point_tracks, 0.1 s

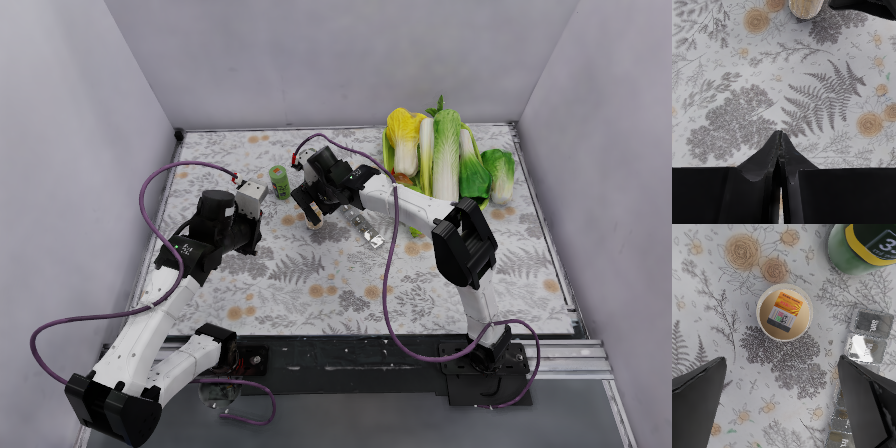R -43 -46 999, -45 3 89, 68 -63 37, 79. L -178 24 871, 33 -25 91, 91 34 -24, 0. Camera 943, -3 -52 -85
0: (340.8, 202.9, 0.892)
1: (306.3, 218.4, 0.981)
2: (332.7, 195.1, 1.017)
10: (227.4, 250.9, 0.762)
11: (262.2, 236.1, 0.869)
12: (254.7, 233.1, 0.874)

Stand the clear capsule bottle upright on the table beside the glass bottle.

0: (351.7, 200.4, 0.843)
1: (315.2, 218.2, 0.933)
2: (342.6, 193.6, 0.970)
10: (227.4, 251.0, 0.762)
11: (262.2, 236.1, 0.869)
12: (254.7, 233.1, 0.874)
